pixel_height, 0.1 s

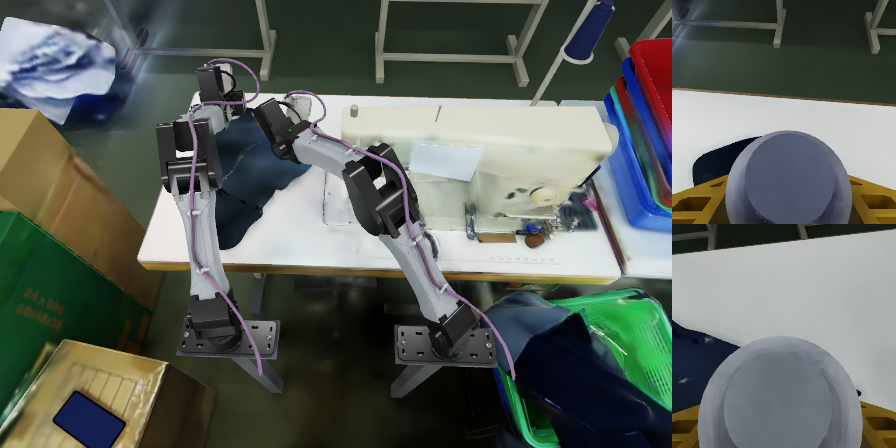R -92 744 709, 12 60 79, 99 2 -17, 50. L -308 770 866, -5 54 84, 100 0 7, 42. Camera 838, 0 86 50, 100 0 0

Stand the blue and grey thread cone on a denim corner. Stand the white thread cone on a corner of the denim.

R307137071500505496495 L225098067505493500494
